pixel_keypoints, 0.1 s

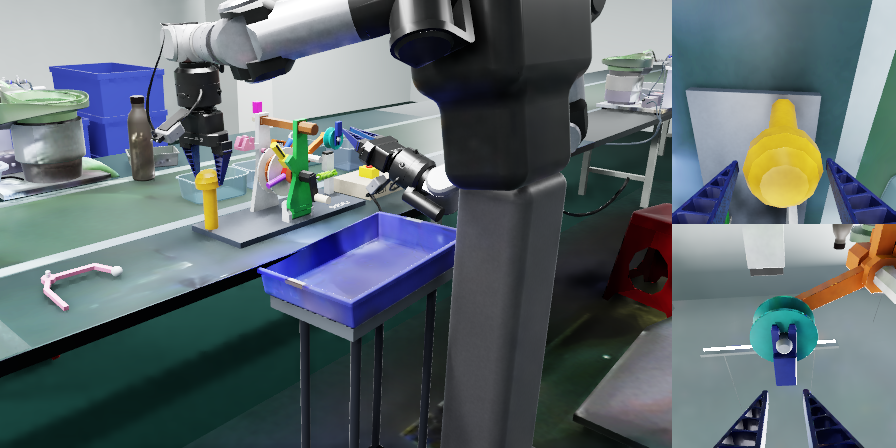R 31 -222 1508, -73 -47 49, -64 24 -72, 28. L -270 -96 1327, 0 94 33, -79 -20 58, 69. Camera 473, 1 -94 -33

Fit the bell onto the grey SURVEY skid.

R551393500520361502506365498 L369347501357428497392436504
